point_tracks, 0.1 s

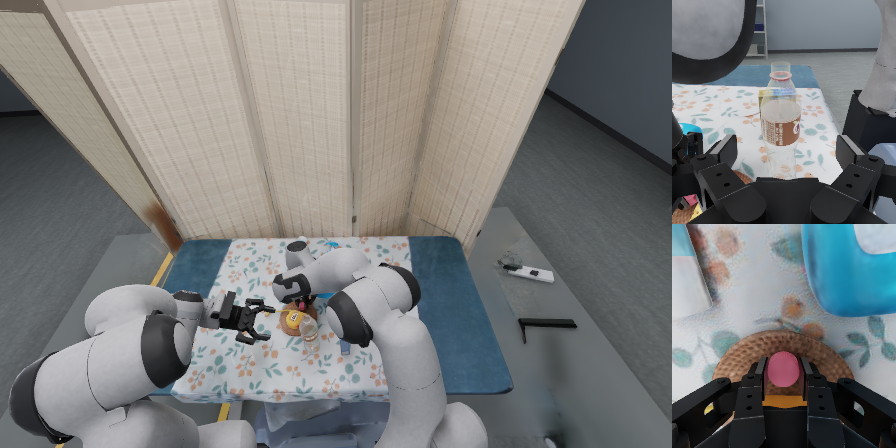R -140 332 1192, -2 78 62, 95 20 -22, 27. L -215 329 948, 95 24 21, -2 71 -71, 85. Camera 1110, -3 -71 -71
0: (300.5, 285.1, 1.117)
1: (297.0, 302.4, 1.197)
2: (307.5, 305.3, 1.186)
10: (233.8, 317.4, 0.923)
11: (268.0, 339.3, 0.911)
12: (273.7, 309.1, 0.985)

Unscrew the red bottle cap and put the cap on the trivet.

0: (300.5, 285.2, 1.117)
1: (299.6, 303.2, 1.194)
2: (305.1, 304.7, 1.189)
10: (233.8, 317.5, 0.922)
11: (268.0, 339.5, 0.911)
12: (273.7, 309.2, 0.985)
